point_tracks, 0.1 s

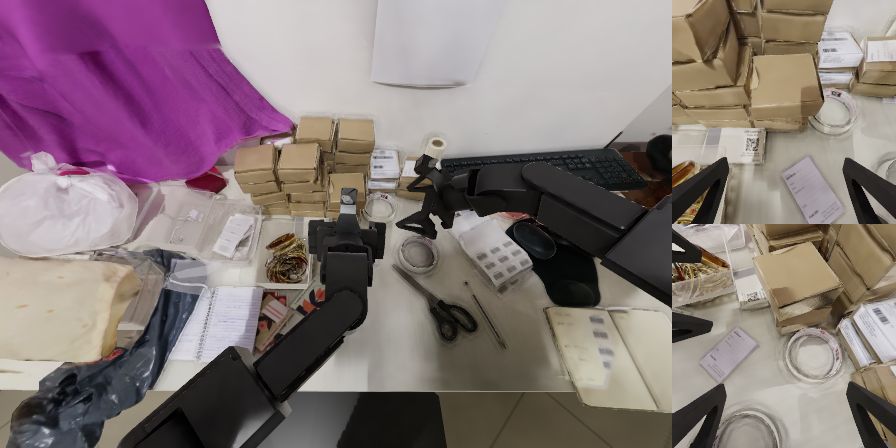R 149 -38 623, -69 13 71, 34 -81 48, 95. L 21 3 596, 3 -40 92, 100 4 -2, 91. Base. Camera 624, -1 -52 -86
0: (464.7, 194.3, 0.538)
1: (400.8, 228.4, 0.595)
2: (413.4, 185.4, 0.651)
10: (346.5, 255.5, 0.486)
11: (374.4, 226.8, 0.595)
12: (318.9, 224.7, 0.597)
base: (0.000, 0.000, 0.000)

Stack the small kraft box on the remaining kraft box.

0: (464.7, 194.3, 0.538)
1: (400.8, 228.8, 0.595)
2: (413.5, 185.1, 0.651)
10: (346.4, 257.3, 0.479)
11: (375.0, 227.6, 0.588)
12: (318.3, 225.5, 0.591)
